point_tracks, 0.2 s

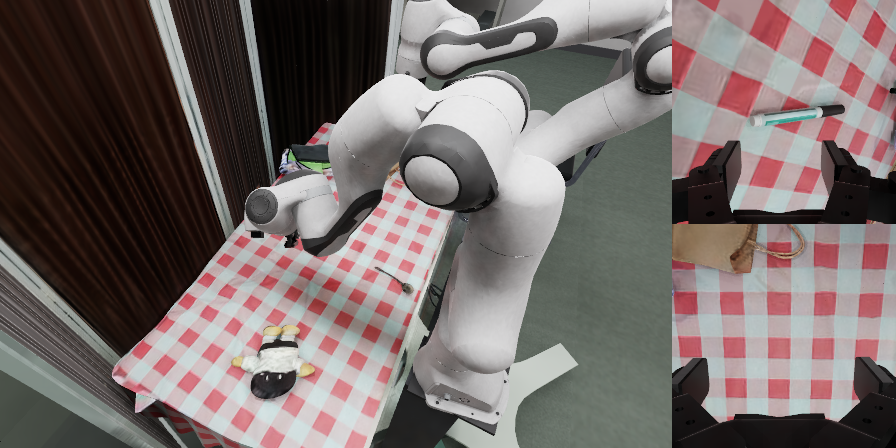R 195 -291 1100, -1 66 75, 89 36 -29, 85. L -111 3 1063, 10 11 99, -1 -99 11, 48. Camera 934, 0 -67 -75
0: (410.6, 83.6, 1.010)
1: (387.0, 117.6, 1.116)
2: (421.3, 127.8, 1.085)
10: (286.1, 219.7, 0.944)
11: (296.0, 212.9, 1.066)
12: (296.0, 237.2, 1.059)

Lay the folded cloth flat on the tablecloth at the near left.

10: (288.4, 212.2, 0.976)
11: (297.2, 204.0, 1.097)
12: (297.1, 227.6, 1.094)
